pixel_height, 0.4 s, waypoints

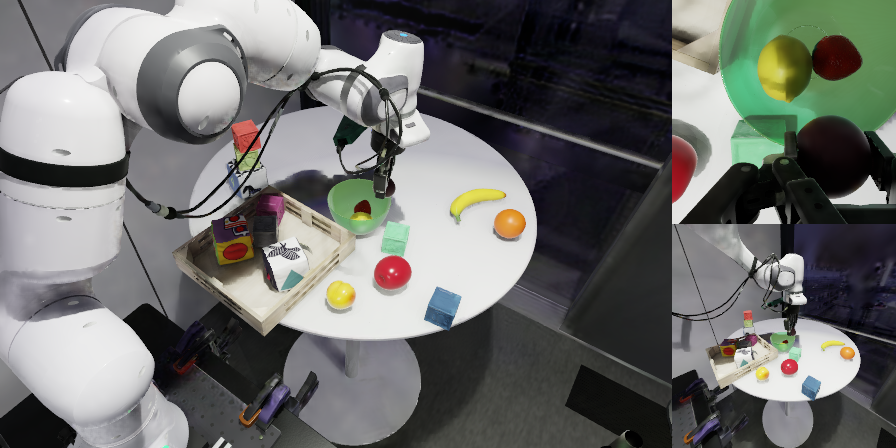R 110 643 770, -2 100 3, 29 -2 96, 47. Camera 773, 0 70 71, 100 0 0

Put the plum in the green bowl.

R358188114497520498460
